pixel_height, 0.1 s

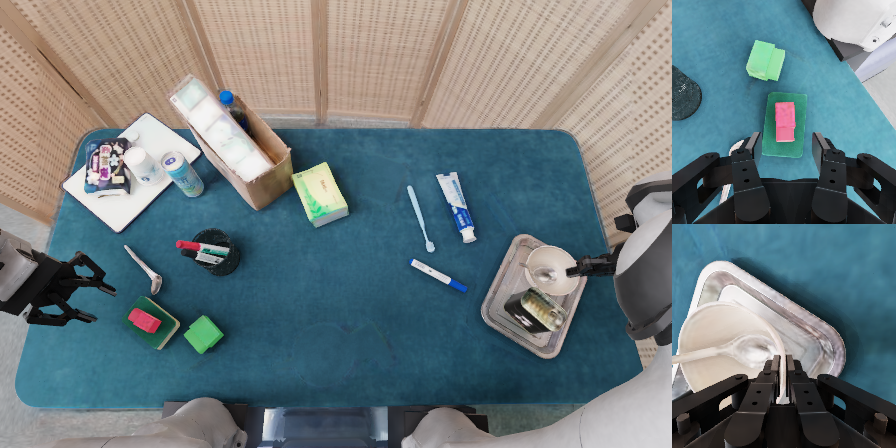R 561 801 192, -34 94 1, 94 34 -5, 5. L -442 701 105, 40 89 -23, -48 -1 -88, 46. Camera 855, 1 93 36, 100 -2 0

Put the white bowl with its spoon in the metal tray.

R576272056500500500526 L097303154500500500499
